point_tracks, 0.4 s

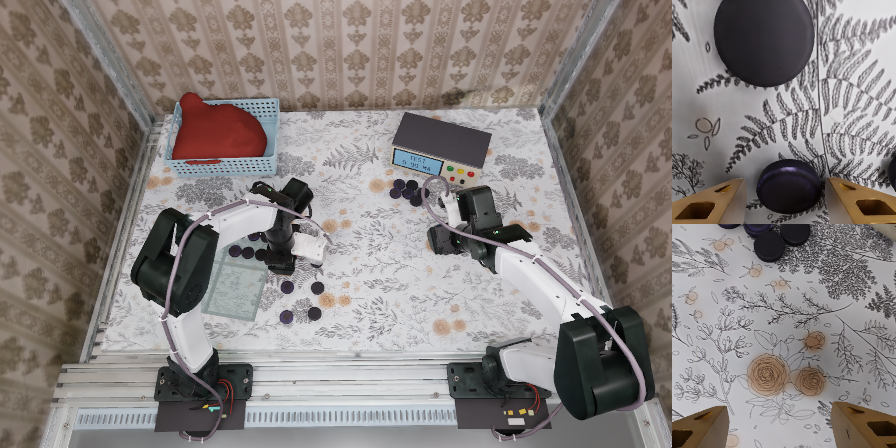R 250 22 959, -11 -5 99, 96 -25 10, 50. L -117 86 1025, 3 50 87, -10 86 -50, 40. Camera 944, -4 -49 -87
0: (470.9, 238.6, 0.840)
1: (433.2, 237.8, 0.956)
2: (462.6, 229.9, 0.962)
10: (280.0, 236.1, 0.921)
11: (285.2, 271.5, 1.010)
12: (289.0, 248.9, 1.040)

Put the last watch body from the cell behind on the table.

0: (470.8, 238.5, 0.840)
1: (433.1, 237.7, 0.956)
2: (462.7, 229.8, 0.962)
10: (262.8, 221.8, 0.866)
11: (268.6, 264.9, 0.950)
12: (275.4, 233.4, 0.990)
